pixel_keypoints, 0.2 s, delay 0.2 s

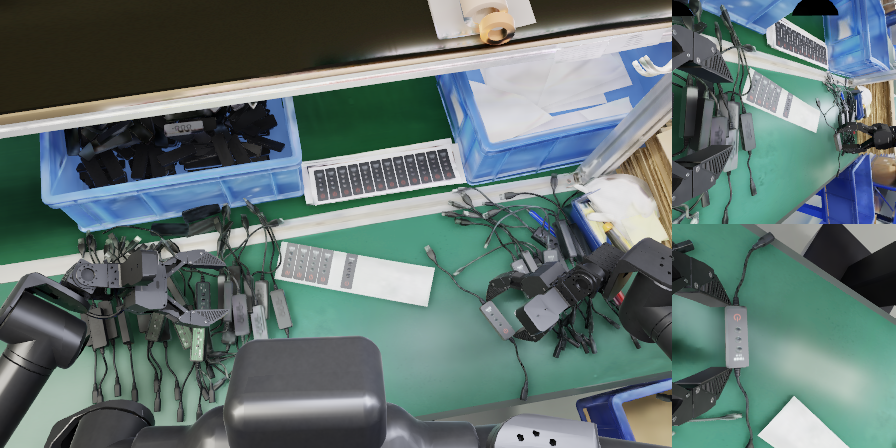R 322 174 1125, -30 43 85, -57 -79 20, 75. L -204 118 1071, 78 8 63, 12 96 -27, 78. Camera 1151, 0 -32 -95

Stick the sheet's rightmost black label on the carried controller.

R701607511680666511651609510 L325596500390634501387559499
